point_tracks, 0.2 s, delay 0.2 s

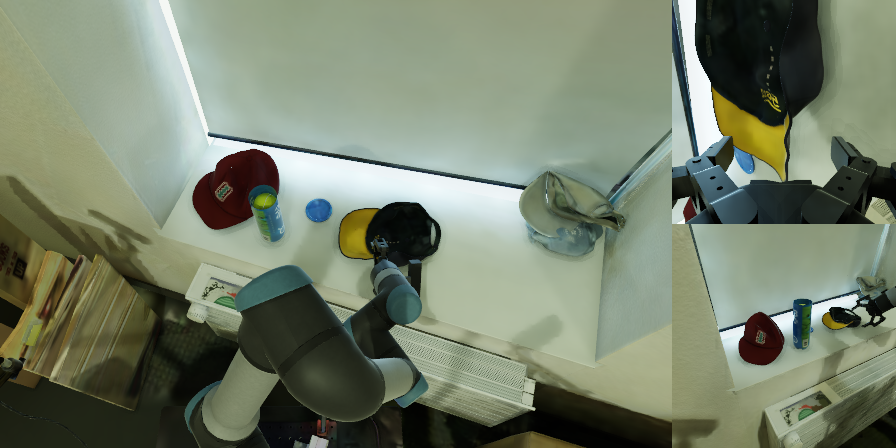R 103 97 1326, -15 -27 95, 0 96 28, 85. Camera 1293, -2 -46 -89
0: (385.8, 277.1, 1.212)
1: (375.1, 241.5, 1.311)
2: (374.3, 278.5, 1.340)

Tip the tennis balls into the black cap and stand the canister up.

0: (370.2, 282.8, 1.162)
1: (358.4, 243.4, 1.255)
2: (368.2, 279.0, 1.292)
